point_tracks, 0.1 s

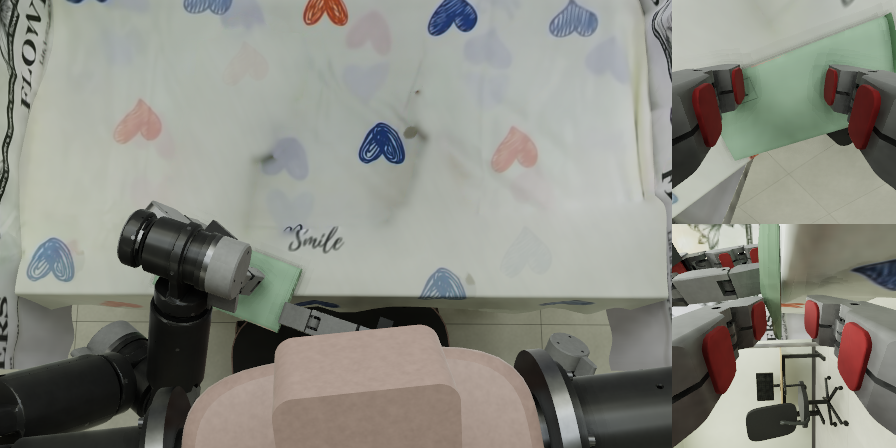R -76 145 1170, -94 -31 11, 5 22 97, 46. L -168 56 1164, 8 10 99, 74 66 -12, 90. Camera 1173, 0 -19 -98
0: (359.7, 339.8, 1.157)
1: (286.0, 312.9, 1.138)
2: (290.5, 316.9, 1.202)
10: (211.1, 255.2, 1.045)
11: (254.8, 282.7, 1.157)
12: (205.0, 236.2, 1.170)

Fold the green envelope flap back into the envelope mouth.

0: (358.8, 339.5, 1.157)
1: (285.3, 312.4, 1.139)
2: (289.6, 316.5, 1.202)
10: (211.1, 255.2, 1.045)
11: (254.8, 282.6, 1.157)
12: (205.1, 236.3, 1.170)
